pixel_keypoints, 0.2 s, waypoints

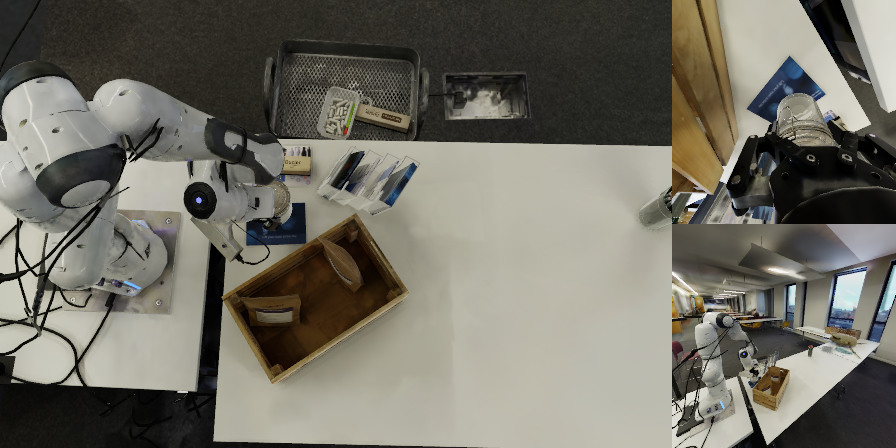R -170 -41 1505, 25 1 97, -70 -69 19, 85. Camera 1517, 0 -26 -97

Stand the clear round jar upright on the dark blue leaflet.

R410471500442494500416455499
